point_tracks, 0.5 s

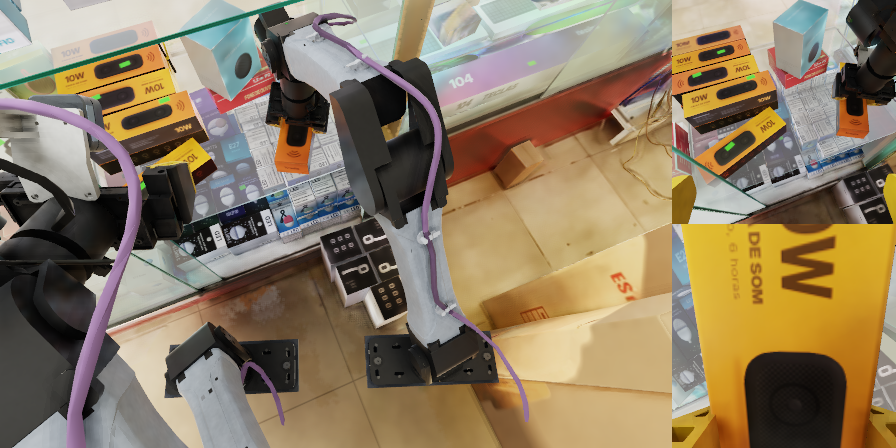R -74 -197 737, -9 20 98, 99 13 7, 58. L -218 -52 380, -6 -60 80, 100 -4 4, 93. Camera 1137, 1 -35 -94
0: (298.1, 91.4, 0.620)
1: (278.8, 121.3, 0.735)
2: (318.1, 127.4, 0.740)
10: (59.1, 249.4, 0.284)
11: (178.6, 170.7, 0.383)
12: (65.2, 174.4, 0.378)

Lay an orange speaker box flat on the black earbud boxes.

0: (299.2, 81.7, 0.595)
1: (291.0, 115.1, 0.712)
2: (310.7, 118.0, 0.714)
